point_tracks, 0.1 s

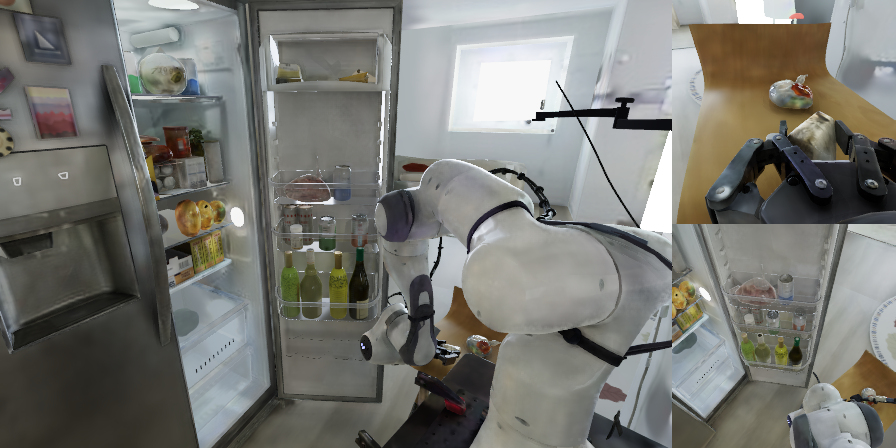R 374 409 1091, 85 18 49, 45 24 -86, 58. Camera 1384, 0 -95 -32
0: (423.5, 349.0, 1.031)
1: (441.4, 342.3, 1.124)
2: (459.0, 355.7, 1.057)

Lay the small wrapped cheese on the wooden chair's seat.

0: (422.8, 352.7, 1.048)
1: (444.4, 348.1, 1.125)
2: (453.0, 355.3, 1.092)
